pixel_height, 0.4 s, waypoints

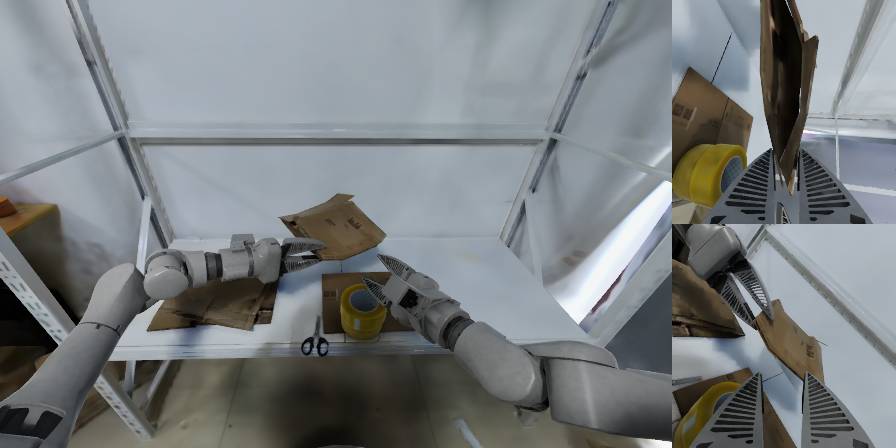R 97 433 482, -41 25 88, 55 -70 46, 54. L -39 436 552, 85 21 48, 18 -98 11, 31. Base. Camera 673, 1 54 84, 100 -1 0

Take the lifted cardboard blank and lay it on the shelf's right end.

R356271233535488465499 L319252237500500500469 B500500500
